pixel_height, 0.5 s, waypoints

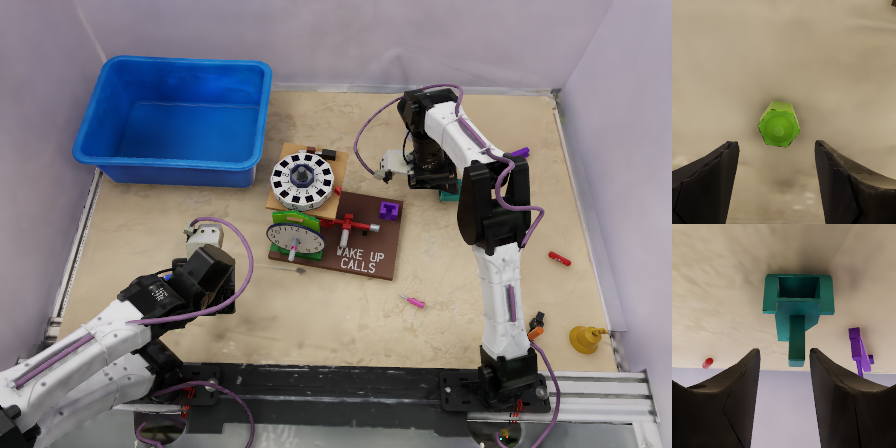R 268 902 588, 28 96 -4, 4 3 100, 36. L -225 901 322, -1 83 56, 100 0 1, 56. Camera 963, 1 88 47, 100 -2 0

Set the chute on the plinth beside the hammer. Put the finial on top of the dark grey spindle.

R455184045505499501500 L216294049503459498499
